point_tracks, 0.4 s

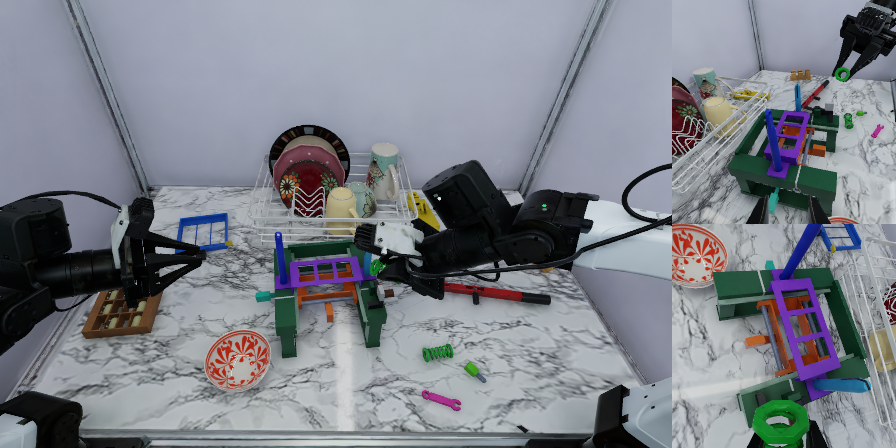R 80 74 584, -63 30 72, 16 -85 50, 22. L -218 49 547, 88 -12 46, 42 64 -64, 24. Camera 652, 2 -77 -64
0: (450.1, 251.2, 0.498)
1: (384.9, 282.2, 0.573)
2: (387.3, 258.5, 0.594)
10: (95.6, 271.3, 0.492)
11: (193.0, 267.5, 0.533)
12: (188.1, 247.1, 0.561)

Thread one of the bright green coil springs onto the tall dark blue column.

0: (418.7, 220.8, 0.488)
1: (345.3, 225.0, 0.561)
2: (350.0, 214.4, 0.569)
